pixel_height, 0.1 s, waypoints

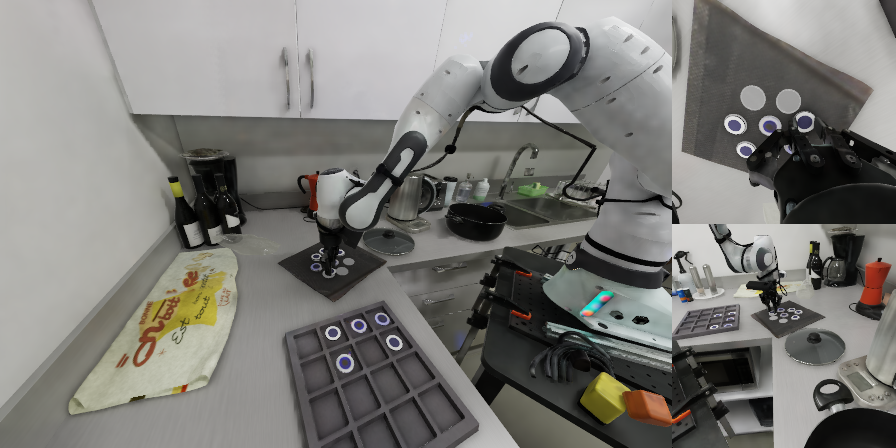R -8 473 574, 1 100 0, -34 0 -94, 35. Camera 498, 1 46 89, 100 -2 0

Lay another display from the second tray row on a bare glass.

R329270022500500501465
